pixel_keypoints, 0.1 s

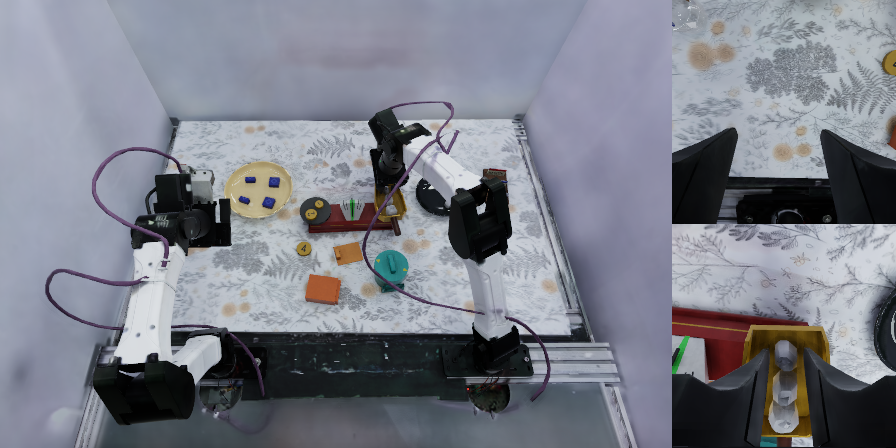R 136 -103 1066, -5 15 99, 99 -15 7, 27. L -280 26 884, 2 -8 100, 100 -1 -2, 68. Camera 968, -2 -50 -87

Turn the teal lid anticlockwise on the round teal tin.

R560411467543431471558428471 L357528500397517500356518500
